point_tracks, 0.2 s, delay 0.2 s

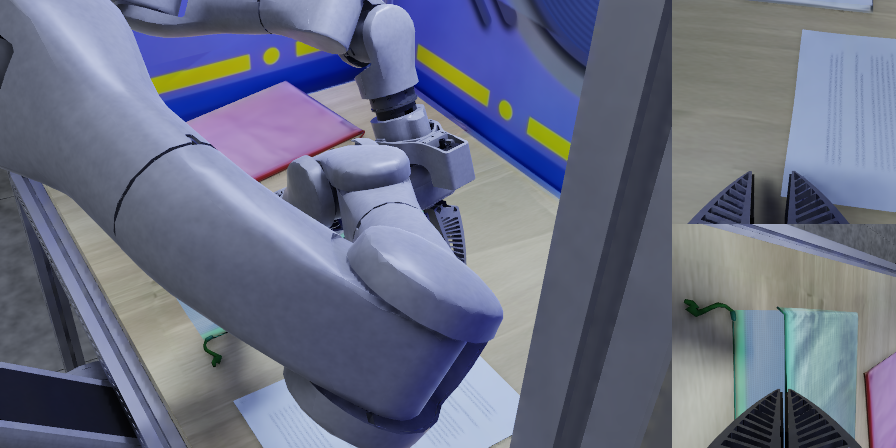R -105 61 1072, -32 29 90, -40 -90 15, 2. L 146 79 1100, 30 91 30, -78 41 -47, 27. Camera 788, 0 -79 -61
0: (277.7, 246.6, 0.964)
1: (257.4, 279.3, 1.071)
2: (250.7, 263.5, 1.074)
10: (423.1, 200.7, 1.065)
11: (434.2, 292.2, 1.089)
12: (460.1, 276.3, 1.112)

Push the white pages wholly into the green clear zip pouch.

0: (258.8, 243.2, 0.960)
1: (243.0, 277.5, 1.067)
2: (237.5, 263.1, 1.070)
10: (437.4, 214.0, 1.038)
11: (442.4, 306.7, 1.068)
12: (470.6, 291.8, 1.087)
